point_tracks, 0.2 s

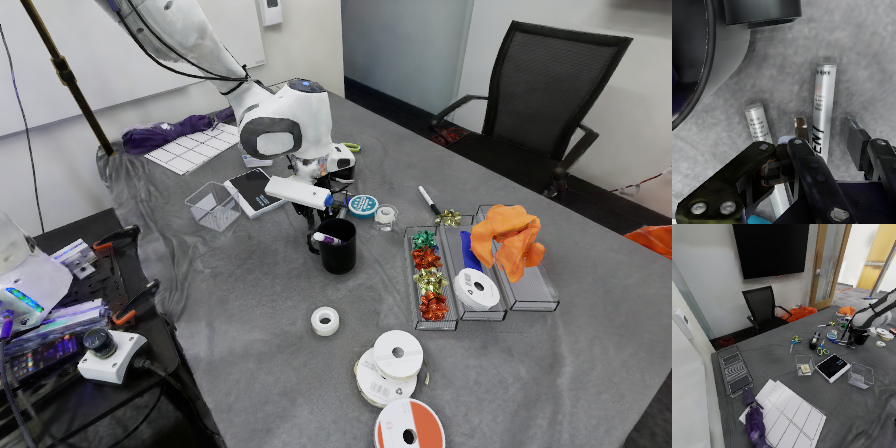R -45 6 861, 3 75 67, -89 -28 36, 33. Camera 605, -6 -74 -67
0: (314.4, 186.7, 0.781)
1: (327.5, 229.6, 0.851)
2: (308.6, 223.4, 0.870)

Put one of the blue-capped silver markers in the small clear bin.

0: (315.9, 188.3, 0.787)
1: (329.5, 230.2, 0.858)
2: (310.9, 224.3, 0.877)
